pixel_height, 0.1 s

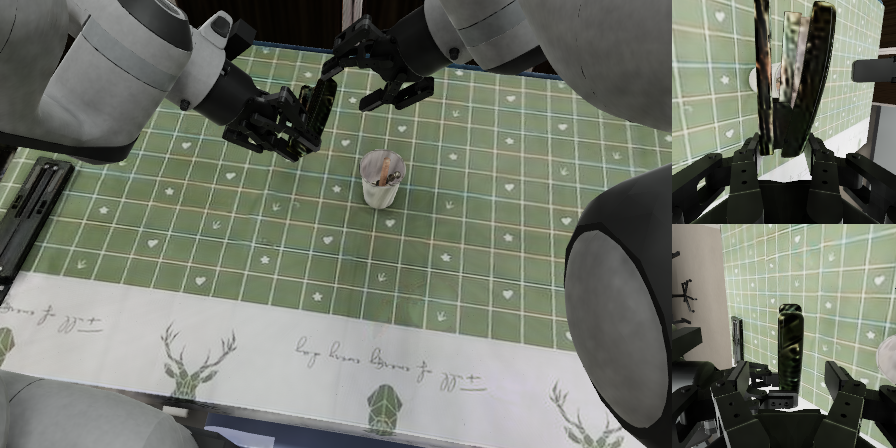R 15 572 507, -71 70 7, 69 71 -11, 66. L -54 627 452, 70 70 -12, 69 -71 -11, 37. Camera 812, 0 89 46, 100 0 0

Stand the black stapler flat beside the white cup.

R326101205501500499501 L299145185500500500463
